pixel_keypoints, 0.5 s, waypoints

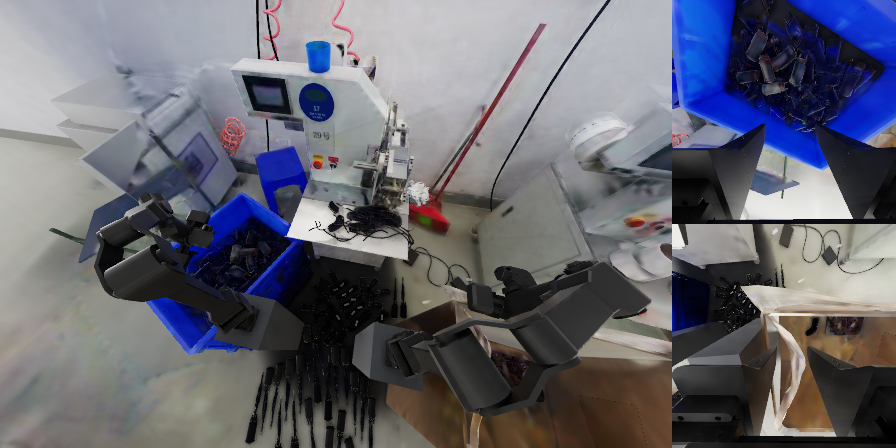R 397 225 494, 1 53 85, 96 23 -16, 35. L -487 73 695, -13 39 91, -16 90 -41, 57. Camera 664, 0 -54 -84

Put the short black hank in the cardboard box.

R619545653590578599606561648 L344513500358548497370514503
